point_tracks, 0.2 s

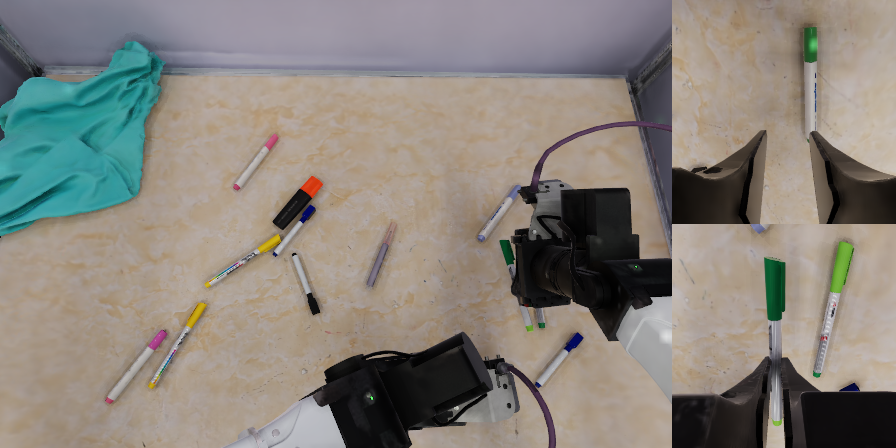R 267 87 689, -8 -4 100, 99 -9 8, 9. L 90 215 631, 41 19 89, 12 96 -26, 32. Camera 747, -1 -36 -93
0: (567.6, 300.8, 0.569)
1: (510.8, 285.5, 0.688)
2: (530.0, 283.4, 0.690)
10: (372.6, 398.2, 0.524)
11: (407.0, 406.8, 0.624)
12: (400.8, 365.7, 0.638)

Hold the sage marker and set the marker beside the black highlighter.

0: (560.2, 296.7, 0.599)
1: (516.4, 276.4, 0.718)
2: (529.7, 276.4, 0.718)
10: (380.9, 406.3, 0.536)
11: (413.3, 420.8, 0.632)
12: (405.3, 380.5, 0.650)
